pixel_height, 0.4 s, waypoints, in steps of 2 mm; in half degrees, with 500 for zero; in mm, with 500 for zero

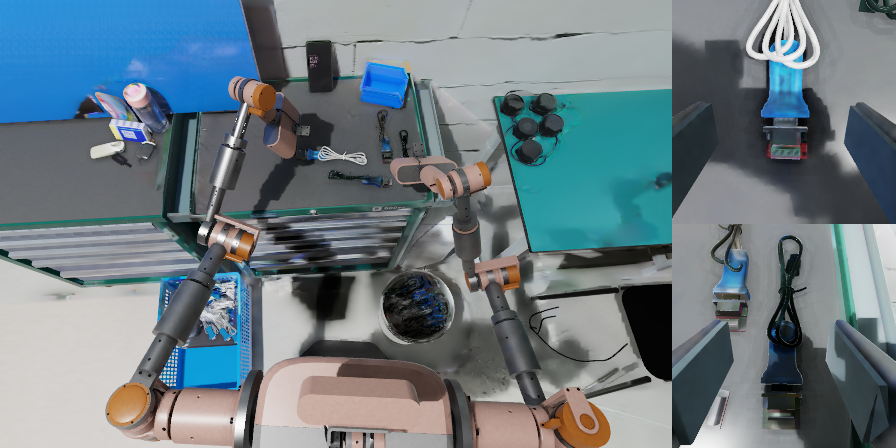R 204 900 559, -5 73 68, 100 0 8, 46. L -95 919 617, 41 91 11, -7 15 -99, 62. Camera 1863, 0 93 38, 100 0 0

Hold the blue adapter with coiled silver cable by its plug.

R412159482498499500499 L306146471500500500499
